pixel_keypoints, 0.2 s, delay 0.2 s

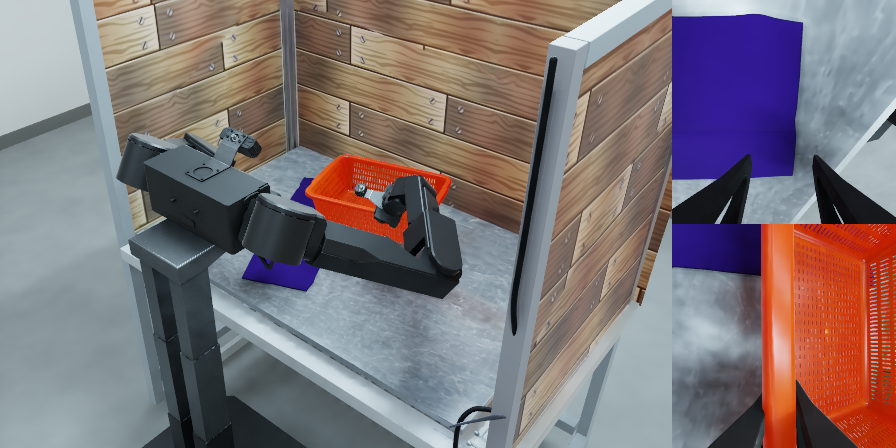R 124 -16 1892, -23 35 91, 37 -83 42, 14. L -169 95 1869, 0 83 56, -28 54 -79, 49. Camera 1208, 0 -83 -56

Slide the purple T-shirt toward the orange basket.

R560468499545496501547488498 L436510502432578501442552504
